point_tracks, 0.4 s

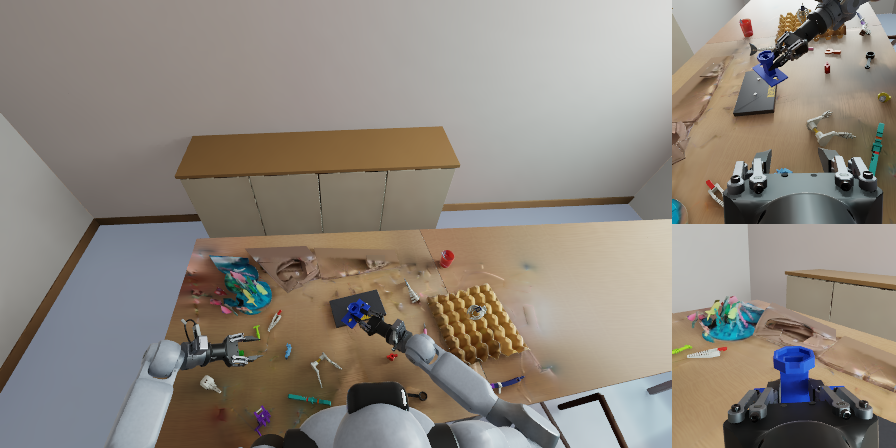R 74 347 1256, -70 -26 66, 65 -62 45, 30. L -258 414 1069, 74 16 65, 30 79 -53, 54. Camera 1290, -2 -66 -75
0: (378.9, 326.5, 1.177)
1: (350.8, 316.9, 1.245)
2: (358.6, 307.5, 1.267)
10: (224.3, 351.3, 0.990)
11: (260.9, 359.0, 1.049)
12: (257.1, 337.0, 1.089)

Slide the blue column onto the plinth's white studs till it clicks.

0: (372.2, 325.9, 1.195)
1: (352.4, 307.7, 1.282)
2: (356.5, 305.1, 1.289)
10: (221.5, 351.8, 0.990)
11: (258.3, 359.2, 1.050)
12: (254.3, 337.1, 1.089)
